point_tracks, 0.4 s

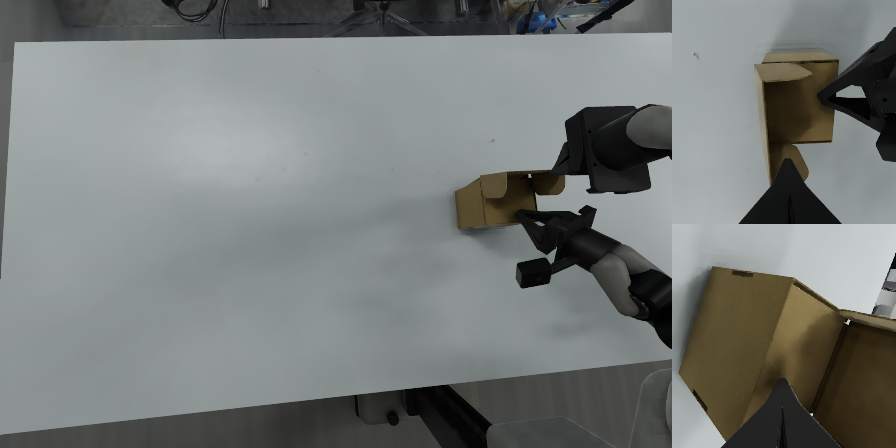R 331 -16 543, -44 -50 75, -33 -69 -65, 0. L 323 -75 444, -1 14 99, 3 99 -14, 0. Camera 624, 7 -13 -99
0: (596.1, 253.3, 0.453)
1: (522.8, 218.7, 0.549)
2: (523.5, 210.7, 0.536)
10: (642.8, 136.3, 0.325)
11: (560.7, 178.5, 0.442)
12: (558.8, 165.2, 0.445)

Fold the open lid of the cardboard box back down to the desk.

0: (592.8, 253.5, 0.459)
1: (520.6, 219.4, 0.555)
2: (521.4, 211.5, 0.542)
10: (628.4, 155.6, 0.339)
11: (553.3, 190.9, 0.457)
12: (551.4, 177.9, 0.459)
